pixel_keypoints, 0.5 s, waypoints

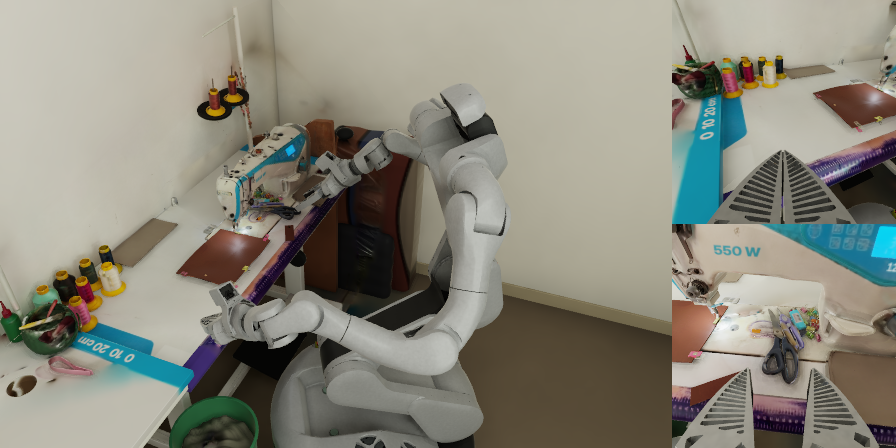R -113 -79 1869, -72 43 55, 28 -54 79, 78. L -327 246 1347, -61 14 78, 68 -41 61, 0. Base. Camera 1057, 0 -83 -56

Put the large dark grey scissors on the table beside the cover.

R480456518453489522461470516 L392646500 B500500500
